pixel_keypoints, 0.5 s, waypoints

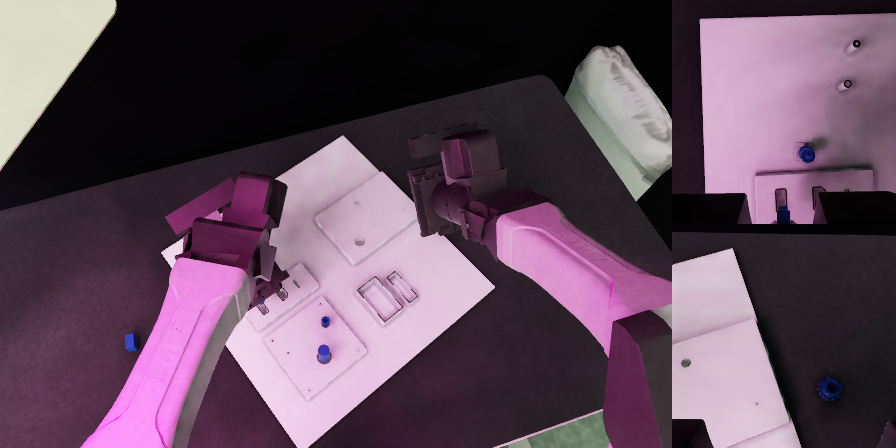R 154 -11 806, -20 -19 96, 95 -28 14, 37. L -111 102 718, -21 14 97, 80 -54 25, 7. Camera 757, 0 -47 -88

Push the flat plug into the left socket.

R638491540592465533623457530 L435611537432609528421621530
